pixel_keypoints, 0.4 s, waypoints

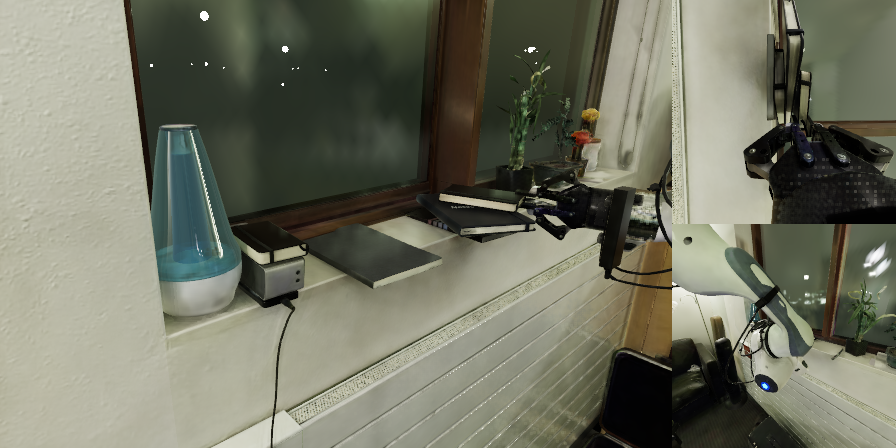R 358 -48 865, -85 -17 49, 1 -95 -31, 19. Camera 278, 0 -95 -31

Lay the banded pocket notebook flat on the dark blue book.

R753478501683471497685456504
